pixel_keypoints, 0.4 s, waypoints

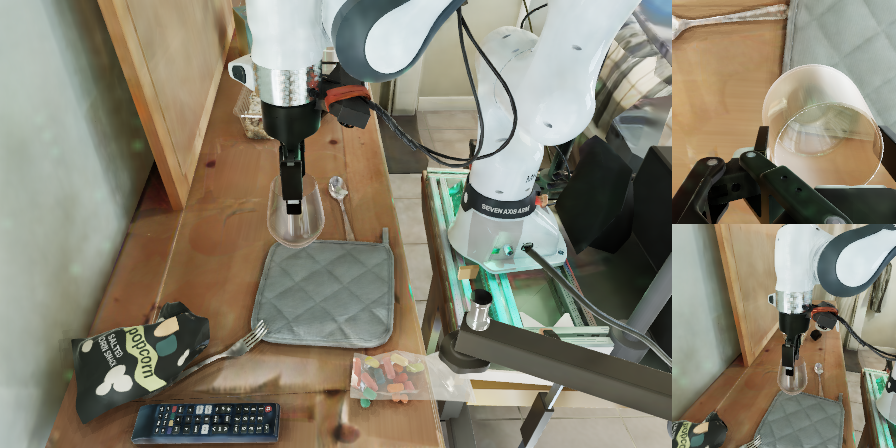R -63 -46 772, -1 75 66, 5 66 -75, 76. Camera 610, 0 -75 -67

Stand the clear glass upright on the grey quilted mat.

R485384439487471429487508465
